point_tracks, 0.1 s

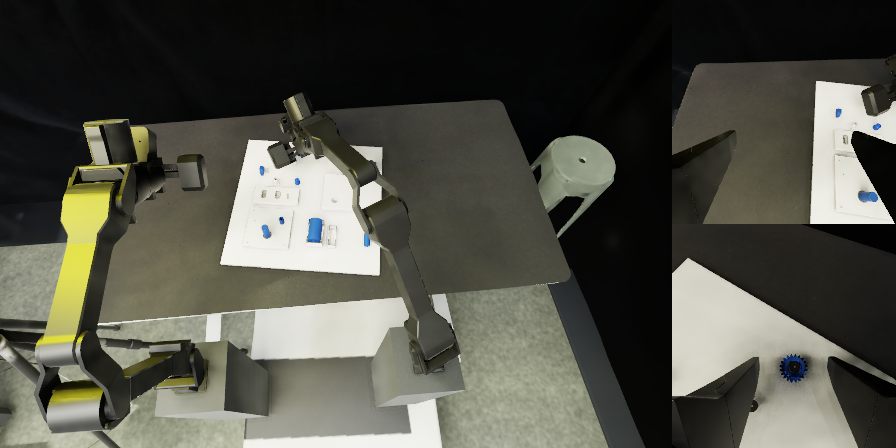R -99 -208 1050, -26 -7 96, 88 -42 21, 50. L -328 -111 739, -4 -35 93, 100 -5 3, 86. Camera 865, 0 -47 -88
0: (308.5, 142.6, 0.934)
1: (288.3, 153.3, 1.043)
2: (311.4, 143.5, 1.057)
10: (139.1, 182.2, 0.626)
11: (194.0, 165.3, 0.740)
12: (138.5, 167.7, 0.737)

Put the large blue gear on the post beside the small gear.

0: (310.7, 137.7, 0.915)
1: (290.2, 148.7, 1.024)
2: (313.6, 139.2, 1.038)
10: (139.1, 182.2, 0.626)
11: (194.0, 165.2, 0.740)
12: (138.5, 167.7, 0.737)
